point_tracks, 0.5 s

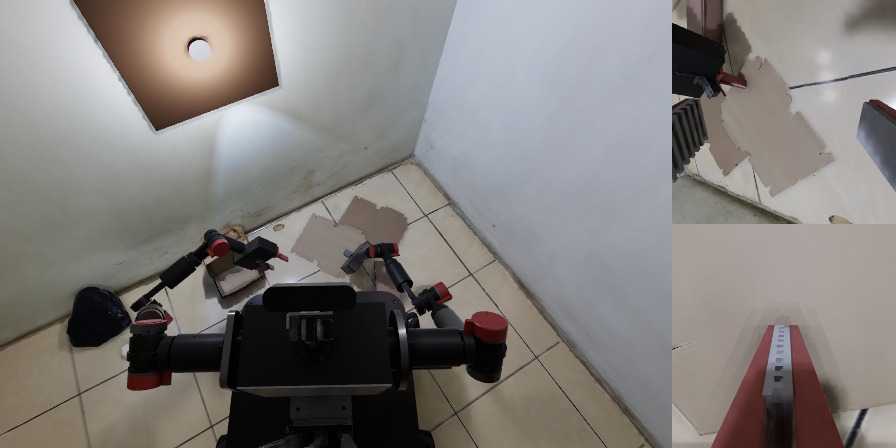R 57 168 1580, -29 23 93, 62 -69 36, 0. L -221 149 1352, 62 37 70, -77 48 43, 70. Camera 1490, 0 -48 -88
0: (358.0, 257.9, 1.469)
1: (347.3, 263.3, 1.577)
2: (350.0, 260.1, 1.584)
10: (253.9, 253.4, 1.269)
11: (270.2, 268.1, 1.372)
12: (286.6, 257.9, 1.333)

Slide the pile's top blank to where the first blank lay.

0: (353.3, 261.4, 1.461)
1: (343.5, 268.4, 1.567)
2: (345.9, 264.8, 1.575)
